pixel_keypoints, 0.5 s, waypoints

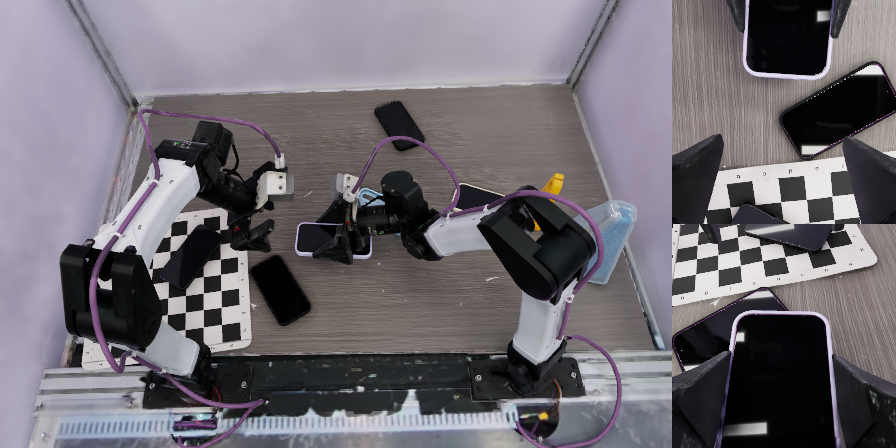R -32 25 969, -97 10 21, 5 -81 58, 75. L -127 3 934, 69 36 63, 2 86 -51, 89. Camera 948, -4 -50 -86

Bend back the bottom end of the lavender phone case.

R537502491475538488477484475 L381466500432542498435465501
